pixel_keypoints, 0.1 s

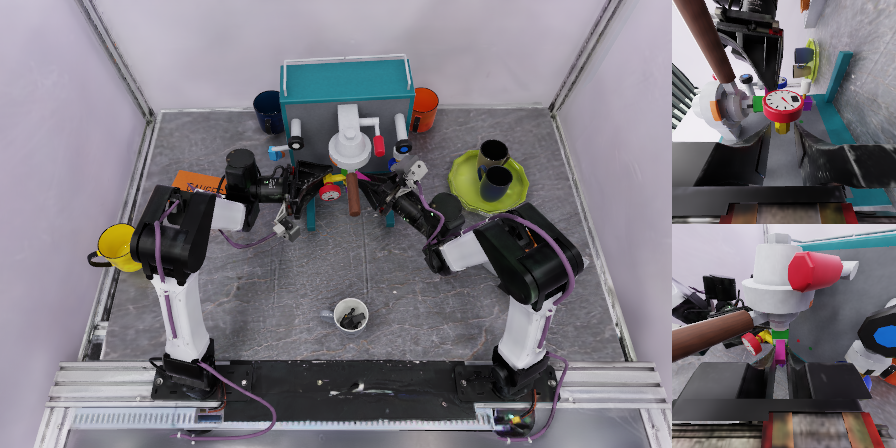R 56 -95 942, -76 -63 15, 64 -69 35, 14. L -20 -103 972, 100 1 0, 0 45 89, 34. Camera 952, -2 -49 -87

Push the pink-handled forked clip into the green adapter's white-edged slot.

R571486500523438502529429498 L436429500491440503491418497
